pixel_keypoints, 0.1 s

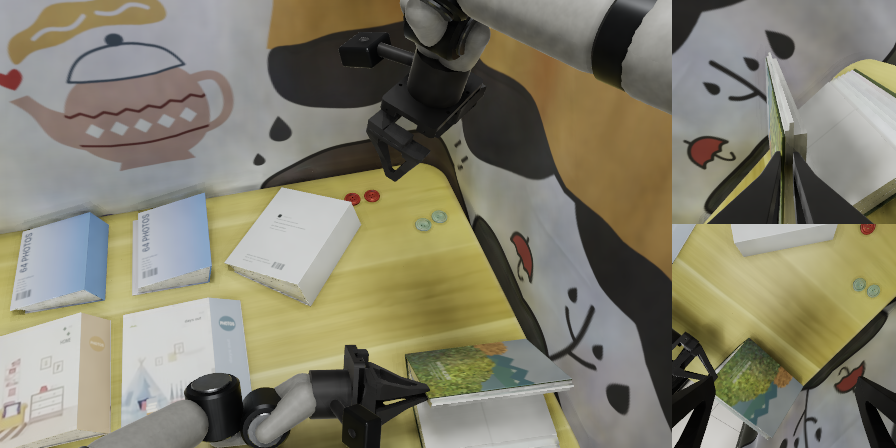R 91 -86 668, -11 58 81, 60 -61 52, 89. L 102 206 716, 99 3 16, -5 99 16, 8. Camera 791, 0 -62 -78

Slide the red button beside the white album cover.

R600263524548422525598347521 L485749501582760496582734498
